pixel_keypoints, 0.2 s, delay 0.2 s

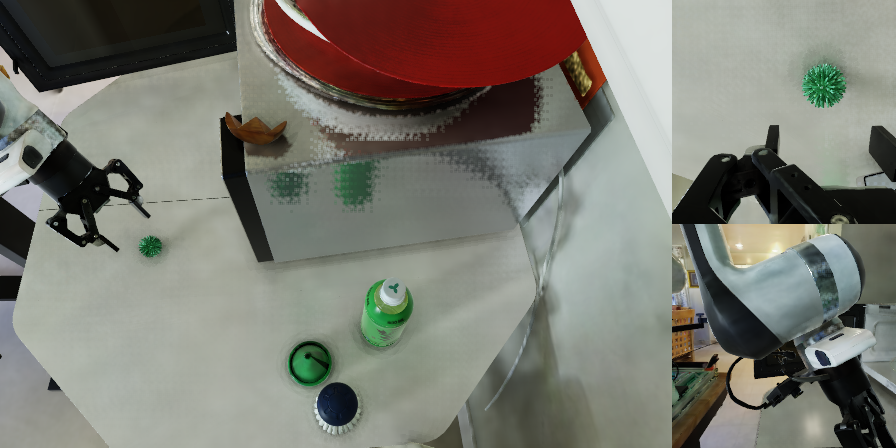R -339 11 740, 46 65 60, 54 -75 40, 65. Camera 743, 0 -45 -89

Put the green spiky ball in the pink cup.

R245438502284545503322483504
